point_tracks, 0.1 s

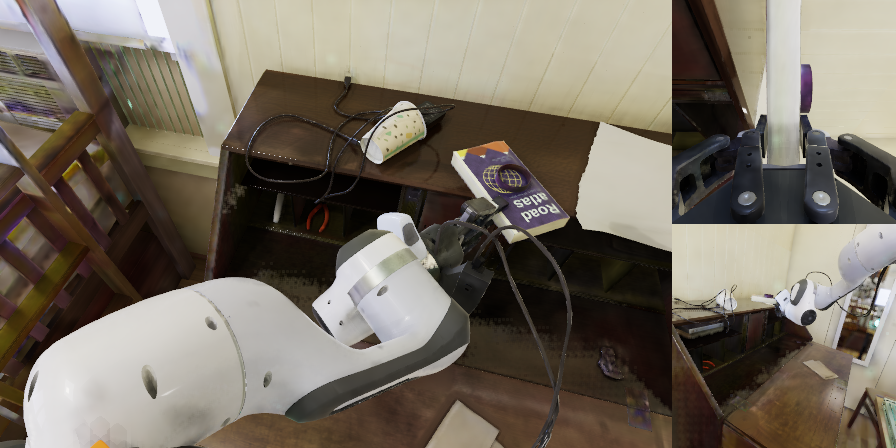R 262 -23 707, 80 -47 36, 1 -60 -80, 30. Camera 866, 0 -59 -81
0: (443.6, 245.9, 0.664)
1: (491.2, 219.5, 0.727)
2: (500.4, 200.3, 0.687)

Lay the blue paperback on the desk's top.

0: (458.7, 230.7, 0.697)
1: (501.1, 196.6, 0.752)
2: (504.7, 189.1, 0.736)
